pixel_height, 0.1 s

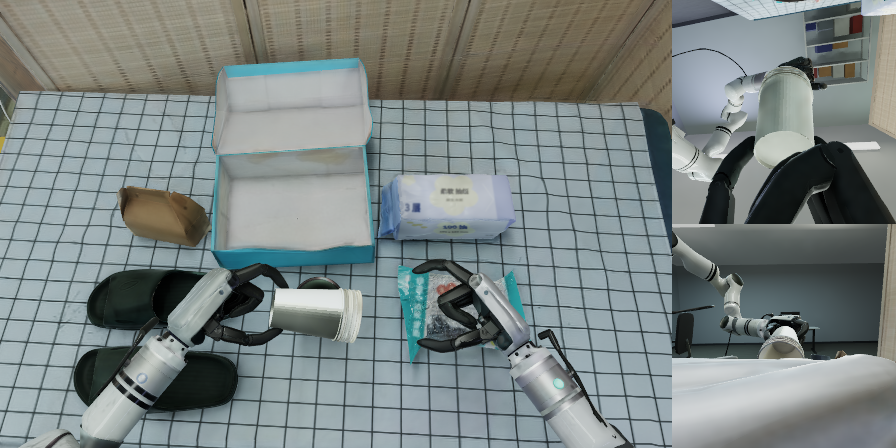R 112 649 147, -97 -24 0, -1 2 100, 89, tips -25 76 134, -36 150 141, -31 78 85, -43 79 67, -60 77 59. L -83 650 146, 99 -2 -12, 11 -14 98, 50, tips 12 88 126, 30 129 147, 30 81 88, 41 81 70, 55 84 57. Camera 870, -1 92 38, 100 1 0

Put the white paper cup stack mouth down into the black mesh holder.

R436309221501499499507t500501500i500500500 L280306223505504509494t500500500i500500500
